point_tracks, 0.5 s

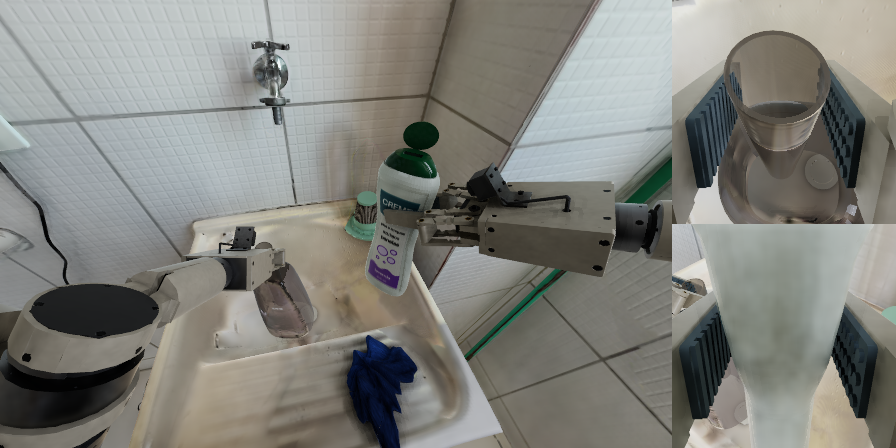R 90 -21 310, -70 -12 71, 65 -54 55, 34. L -135 58 442, 0 1 100, 100 1 0, 32. Base. Camera 445, 0 -71 -70
0: (512.6, 218.0, 0.225)
1: (392.6, 219.2, 0.295)
2: (411.9, 199.5, 0.325)
10: (239.5, 264.4, 0.322)
11: (279.4, 254.0, 0.442)
12: (252.5, 253.7, 0.442)
base: (0.000, 0.000, 0.000)

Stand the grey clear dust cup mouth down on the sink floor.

0: (512.7, 218.1, 0.225)
1: (399.0, 212.6, 0.304)
2: (406.2, 205.2, 0.315)
10: (242.5, 269.6, 0.331)
11: (288.2, 258.0, 0.451)
12: (246.7, 257.8, 0.451)
